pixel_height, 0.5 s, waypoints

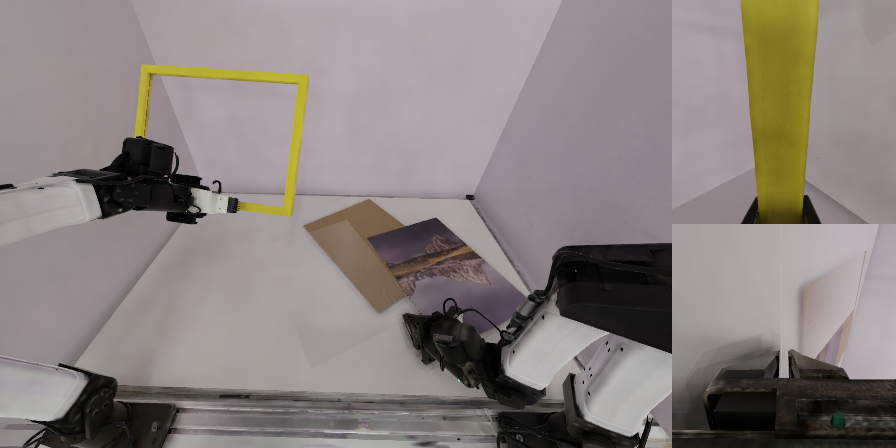R 188 576 308, -33 51 79, -25 -86 45, 6. L -309 365 499, 14 63 76, -12 77 -62, 20. Camera 590, 1 66 76, 100 -1 0

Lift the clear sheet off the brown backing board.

R405316025502498507494 L209202225500500500480
